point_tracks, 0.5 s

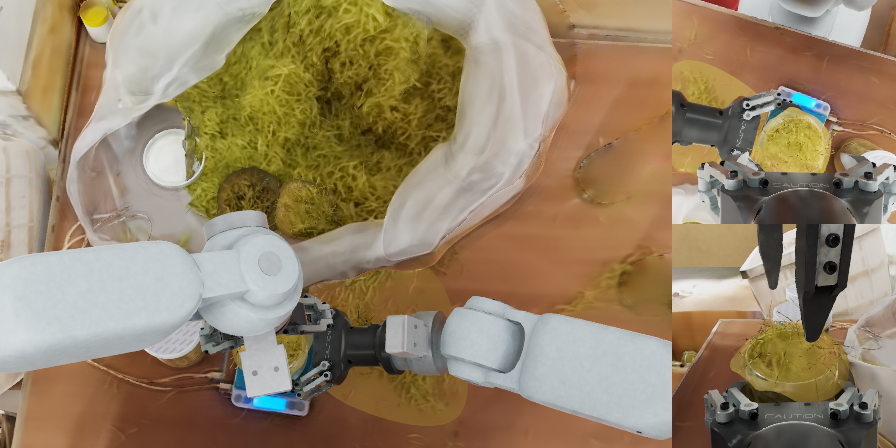R -94 159 1171, -90 7 43, 6 -96 29, 85. L -78 136 1081, 0 29 96, -98 20 -6, 101. Camera 1250, 0 -29 -96
0: (347.5, 346.4, 1.119)
1: (259.4, 388.5, 1.156)
2: (266.6, 307.4, 1.186)
10: (262.3, 319.2, 0.966)
11: (220.2, 349.1, 1.077)
12: (320.1, 328.0, 1.084)

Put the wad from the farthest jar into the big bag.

0: (348.0, 347.1, 1.121)
1: (260.6, 384.7, 1.160)
2: (267.2, 312.2, 1.187)
10: (263.6, 325.1, 0.992)
11: (222.5, 355.0, 1.103)
12: (319.9, 332.6, 1.111)
